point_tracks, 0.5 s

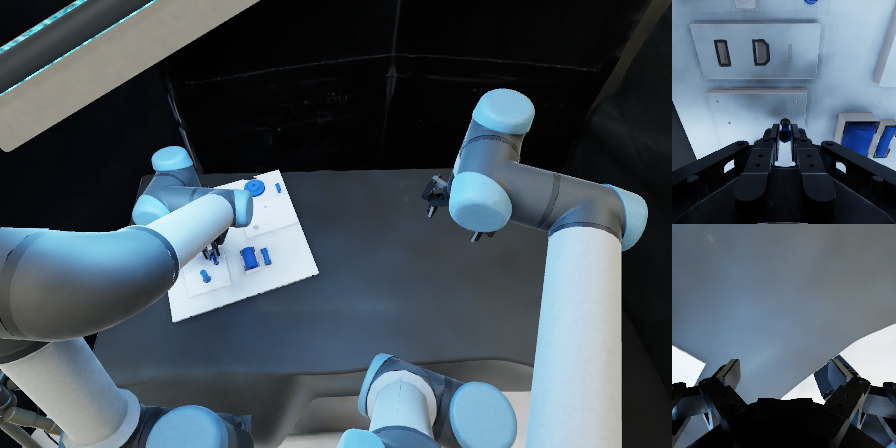R 229 1 796, 0 54 84, 80 51 -32, 85. L -323 74 1054, 9 74 67, 94 -29 19, 11. Camera 982, 0 -55 -84
0: (470.3, 186.8, 0.695)
1: (429.8, 210.9, 0.813)
2: (477.4, 238.4, 0.779)
10: (196.5, 218.0, 0.974)
11: (217.5, 250.6, 1.057)
12: (205.4, 254.3, 1.052)

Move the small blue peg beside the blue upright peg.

0: (470.3, 186.9, 0.695)
1: (429.8, 210.9, 0.813)
2: (477.4, 238.4, 0.779)
10: (197.0, 219.6, 0.977)
11: (215.7, 252.9, 1.059)
12: (208.0, 255.2, 1.055)
